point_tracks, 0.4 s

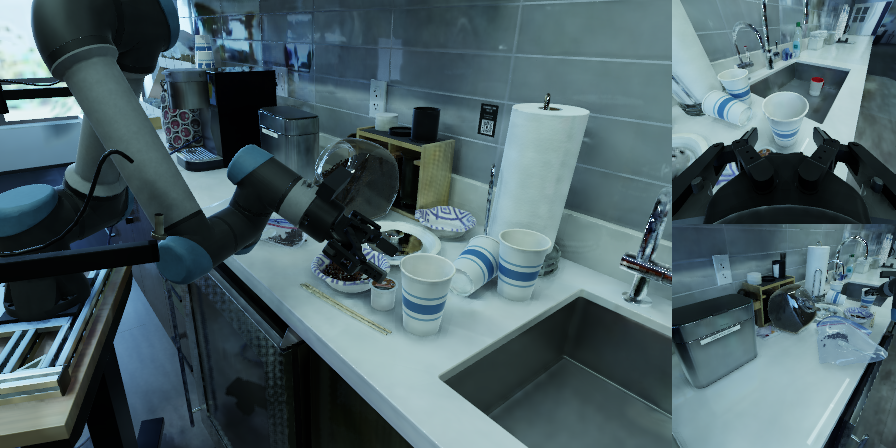R 85 64 727, 82 57 -5, -32 38 -87, 85. Camera 460, 1 -92 -40
0: (327.8, 221.5, 0.733)
1: (394.0, 249.4, 0.772)
2: (379.9, 278.8, 0.681)

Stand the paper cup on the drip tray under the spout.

0: (326.8, 223.9, 0.734)
1: (392.7, 252.0, 0.774)
2: (378.5, 281.6, 0.683)
